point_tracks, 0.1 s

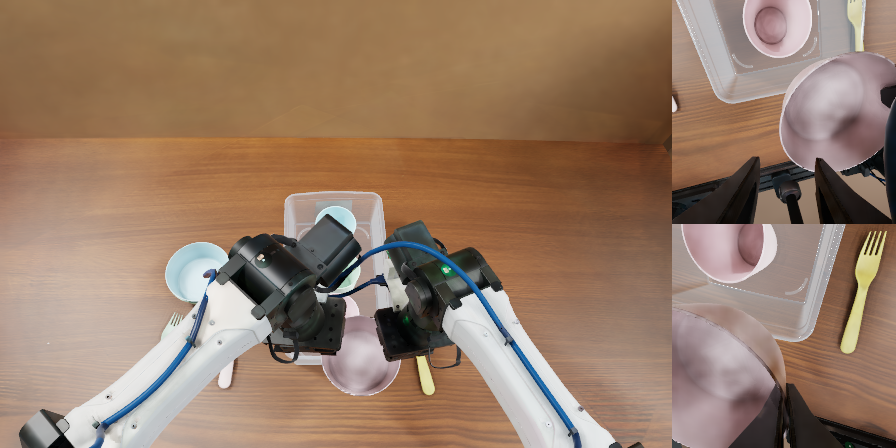R 91 186 773, -20 52 83, 96 -8 28, 4. L -25 164 718, 18 48 86, 98 2 -22, 35. Camera 933, 2 -48 -88
0: (424.2, 318.5, 0.673)
1: (389.3, 348.8, 0.770)
2: (404.0, 346.5, 0.776)
10: (297.0, 312.7, 0.615)
11: (337.5, 342.9, 0.712)
12: (299.1, 340.2, 0.724)

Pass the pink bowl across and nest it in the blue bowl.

0: (424.2, 318.5, 0.673)
1: (390.5, 348.6, 0.770)
2: (402.8, 346.7, 0.776)
10: (299.6, 321.8, 0.640)
11: (338.7, 350.0, 0.736)
12: (301.4, 346.9, 0.749)
